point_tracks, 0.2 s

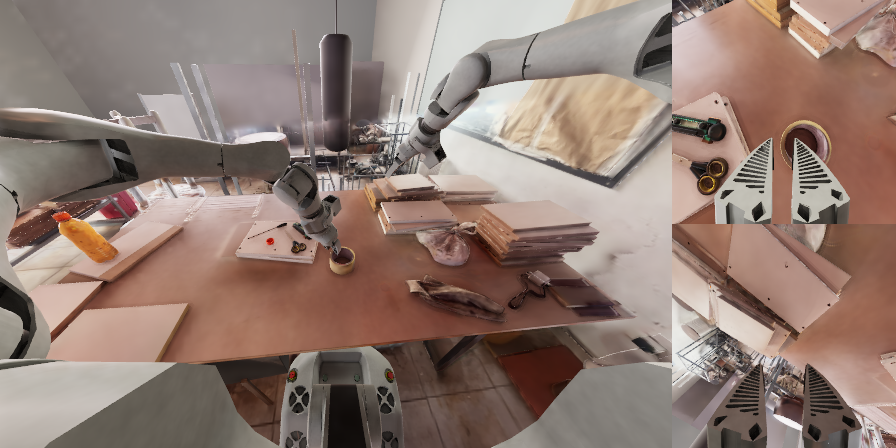R 242 -222 764, -11 22 97, -76 61 -22, 74. L -12 91 687, 22 53 82, 81 36 -45, 34. Base. Camera 566, 0 -78 -63
0: (410.0, 151.8, 0.647)
1: (403.4, 163.2, 0.774)
2: (387.5, 175.8, 0.753)
10: (323.8, 232.7, 0.589)
11: (338.8, 252.1, 0.675)
12: (326.9, 245.8, 0.699)
base: (0.000, 0.000, 0.000)

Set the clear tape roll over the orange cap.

0: (409.9, 151.8, 0.647)
1: (403.5, 163.1, 0.774)
2: (387.4, 175.9, 0.753)
10: (325.2, 235.3, 0.601)
11: (340.0, 254.2, 0.686)
12: (327.8, 247.8, 0.712)
